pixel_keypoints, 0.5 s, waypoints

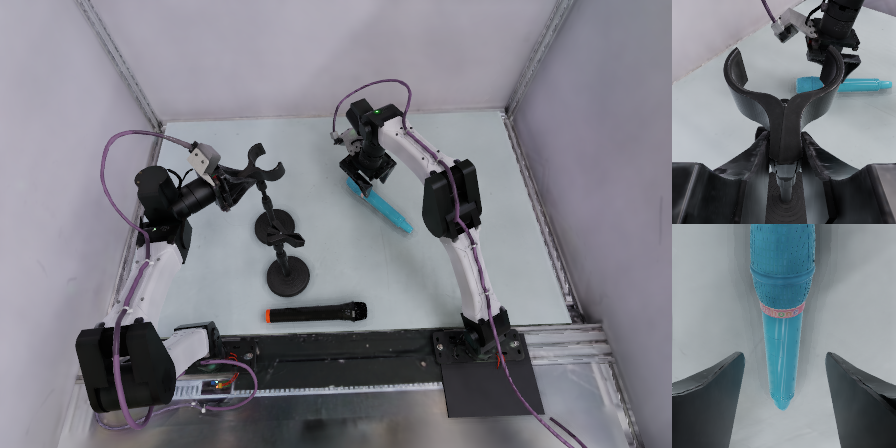R 100 -105 1050, -10 37 92, 72 -62 33, 62. L -192 -102 839, 74 -56 38, 67 64 -38, 19. Camera 937, -1 -49 -87

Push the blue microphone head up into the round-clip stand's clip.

R544411515523459513546431515 L364476504415436509410428500
